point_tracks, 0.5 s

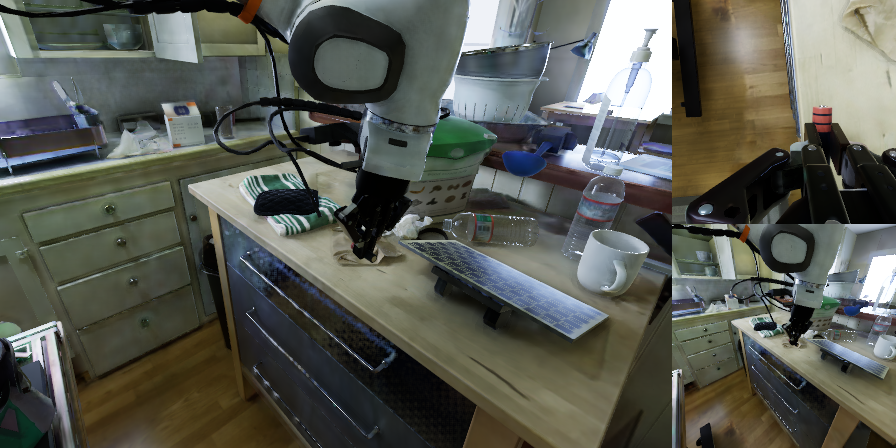R 43 37 534, -16 79 60, 80 -25 54, 14. Camera 389, 2 -89 -46
0: (382.2, 181.3, 0.463)
1: (355.5, 251.0, 0.525)
2: (372.0, 244.7, 0.544)

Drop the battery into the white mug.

0: (407.1, 152.2, 0.458)
1: (396.9, 230.4, 0.517)
2: (404.6, 224.8, 0.529)
